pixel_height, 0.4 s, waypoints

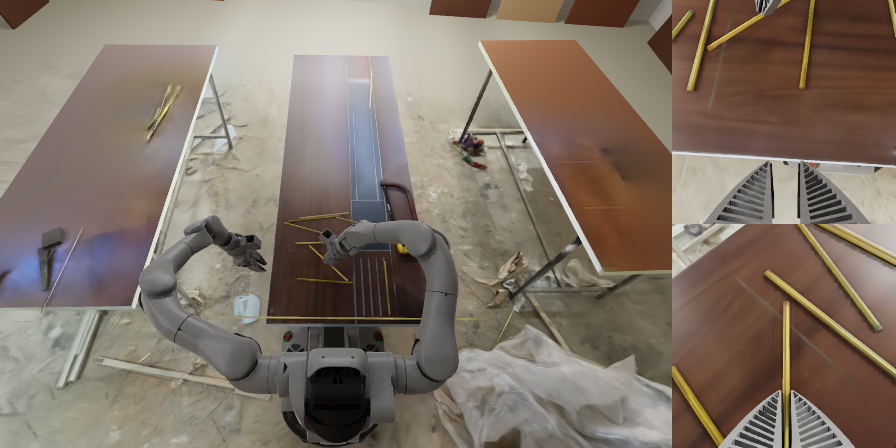R -17 1336 739, -26 93 27, 72 0 69, 5. L -281 1303 688, 42 91 3, 8 -1 -100, 25. Camera 1380, 1 82 57, 100 -2 0

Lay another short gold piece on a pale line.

R355272052502556502495 L263267077500500500501
